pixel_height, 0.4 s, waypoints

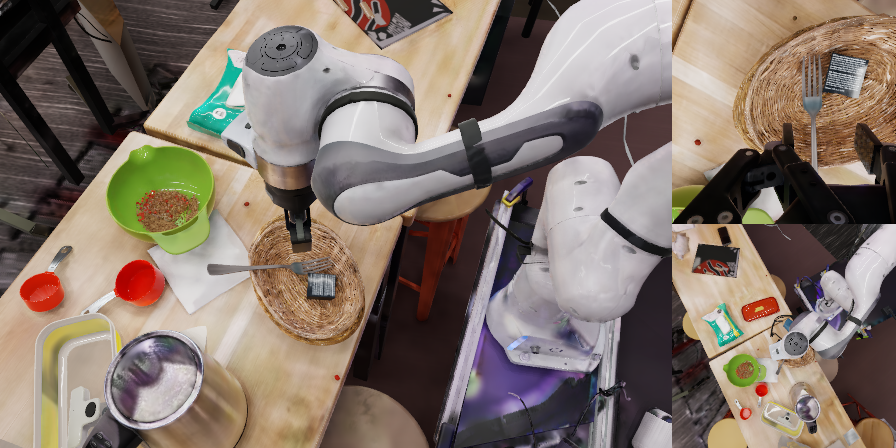R -59 689 405, -1 100 1, 15 1 -99, 51. Camera 848, 0 86 52, 100 1 0

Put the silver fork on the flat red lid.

R294237166499499499499
